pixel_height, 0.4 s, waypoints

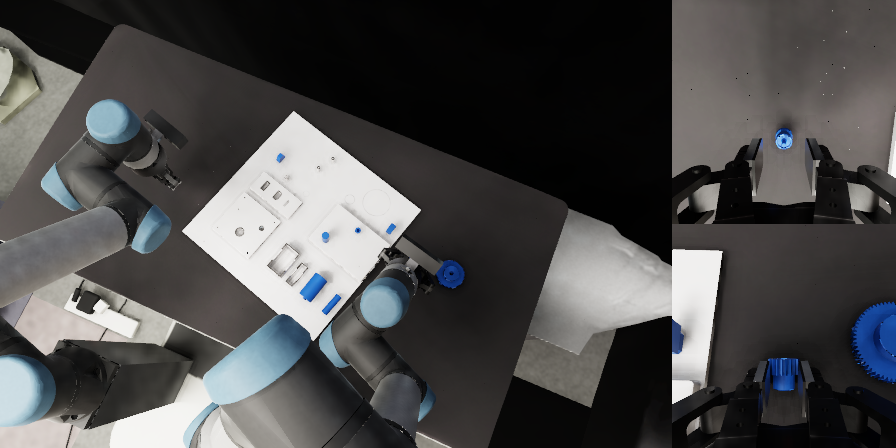R 168 1107 191, 30 87 40, 79 0 -61, 19. L -375 1078 375, 0 100 0, 77 0 -64, 30. Camera 1130, 0 97 24, 100 0 0

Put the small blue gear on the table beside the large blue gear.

R413261038500499500481 L166178053500500500501
